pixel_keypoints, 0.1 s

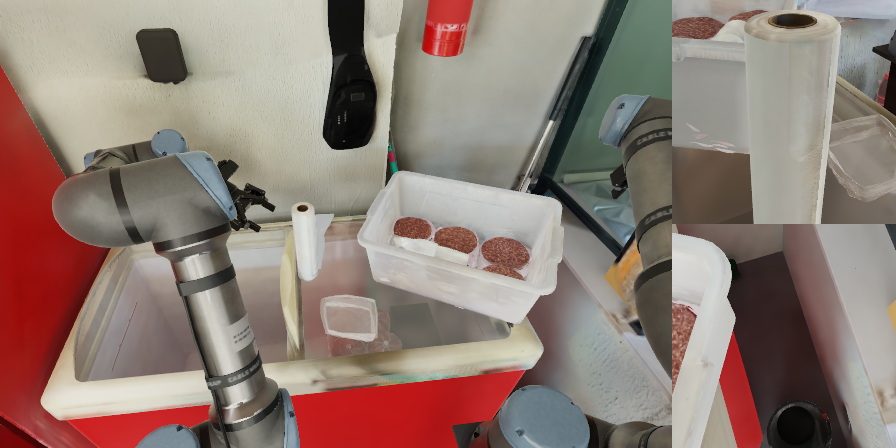R 628 -54 787, 6 51 86, 98 12 -14, 88. L -185 -12 1020, 86 50 6, -31 63 -71, 88. Camera 856, 0 -75 -67

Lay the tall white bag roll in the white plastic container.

R839405500770457500826466500 L409471504439524504455487503
